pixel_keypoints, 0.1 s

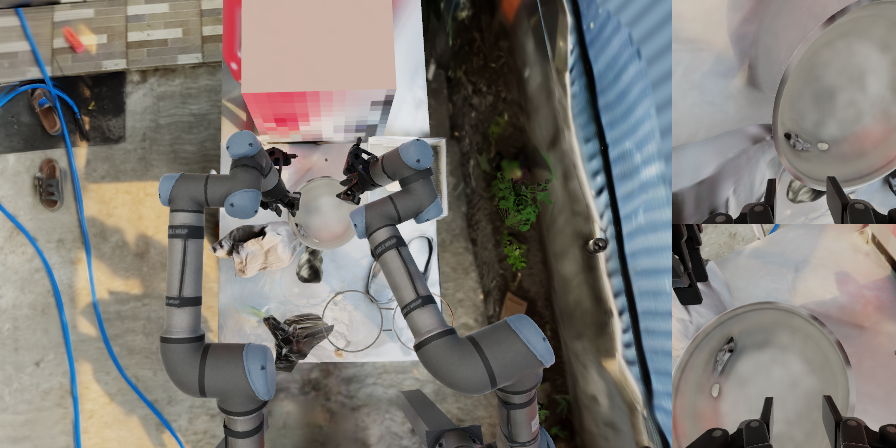R 18 -98 1367, -57 22 79, 25 -87 42, 40. L -139 -33 1344, 24 48 85, 96 4 -29, 40. Camera 1468, 0 -17 -99

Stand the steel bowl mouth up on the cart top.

R546430510515450513525429512 L433432513459464515437461517
